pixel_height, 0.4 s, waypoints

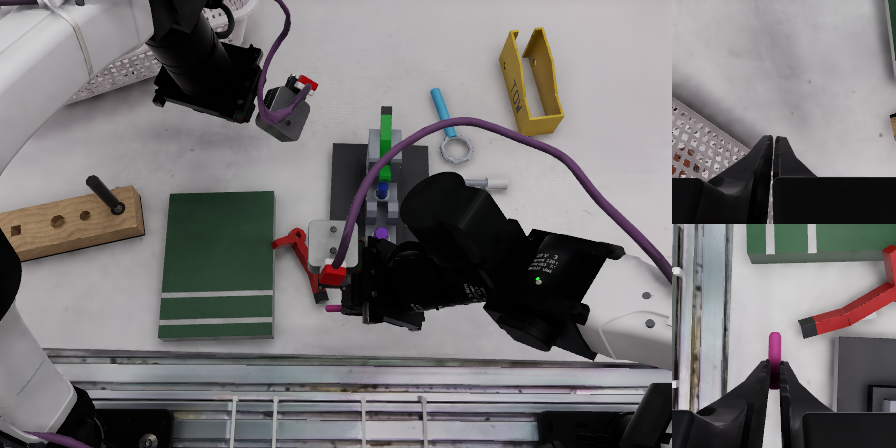R 8 615 143, -80 60 0, 1 2 100, 7. L -157 579 371, 12 99 10, -34 14 -93, 5. Camera 690, -1 93 36, 100 1 0

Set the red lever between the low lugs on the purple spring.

R396291098503497503493 L204104111500500500499
